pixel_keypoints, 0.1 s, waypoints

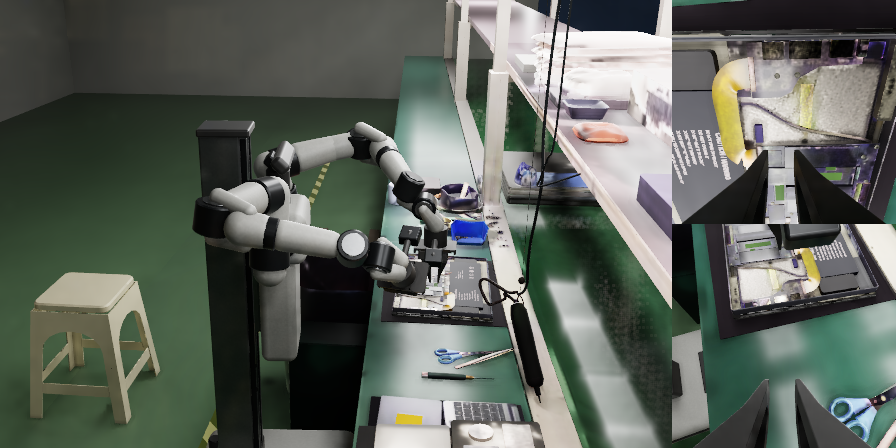R 163 137 1604, 27 35 90, 94 11 -33, 16. L 244 135 1820, 2 94 34, -98 -5 17, 16. Base. Camera 832, 0 -94 -34

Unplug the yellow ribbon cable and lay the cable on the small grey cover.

R562568500564591501583595499 L598513501591580500603581500 B515497504
